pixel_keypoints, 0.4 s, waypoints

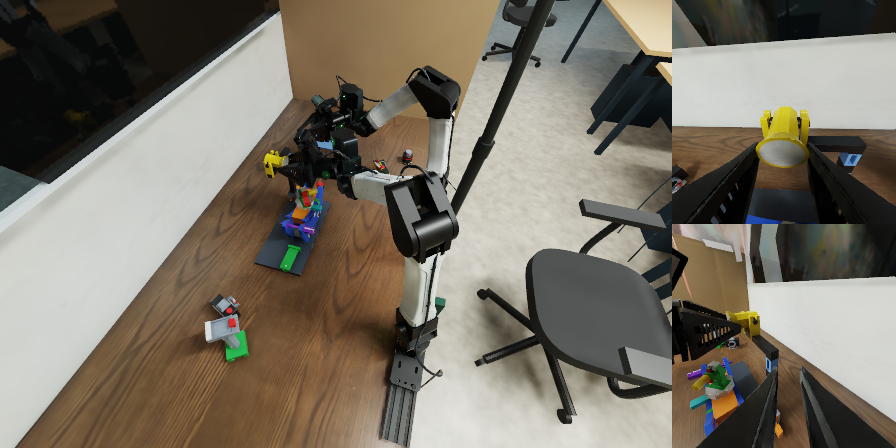R -103 -281 897, -84 43 -34, -54 -71 44, 23. L -139 -161 793, -96 -12 24, 25 -73 64, 46. Camera 782, 0 -62 -79

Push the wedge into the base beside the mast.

R499347499471372497463358502 L489423513453409515445428525
